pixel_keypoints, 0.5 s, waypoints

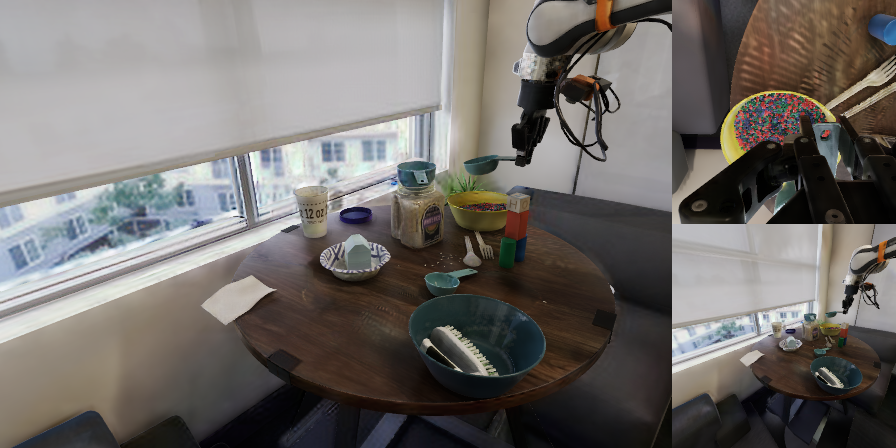R 419 -144 847, 1 88 48, -74 33 -59, 22. Camera 413, -7 -92 -38

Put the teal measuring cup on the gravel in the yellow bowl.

R690343578680418565676421581
